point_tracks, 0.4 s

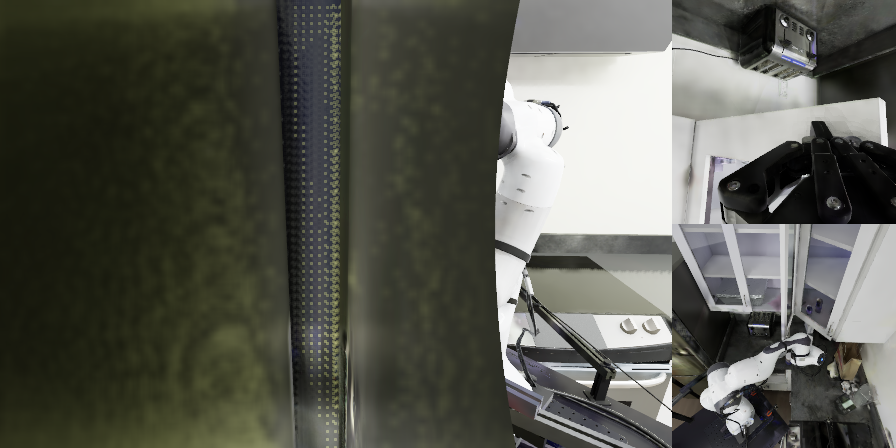R -32 -108 1169, -74 61 -28, 55 30 -78, 1. Camera 785, 0 -94 -34
0: (354.3, 165.1, 1.203)
1: (323.5, 187.2, 1.178)
2: (327.2, 188.8, 1.161)

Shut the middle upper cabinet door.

0: (350.2, 170.1, 1.147)
1: (318.0, 193.9, 1.124)
2: (321.7, 195.6, 1.106)
